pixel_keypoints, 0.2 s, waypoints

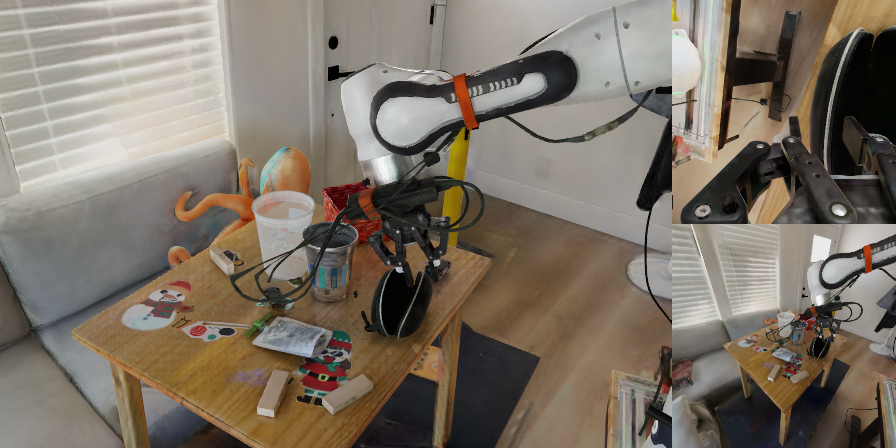R 143 87 946, 31 92 22, -90 21 37, 41. Camera 620, 0 -87 -49

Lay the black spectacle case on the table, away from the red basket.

R556430488607523479549542497
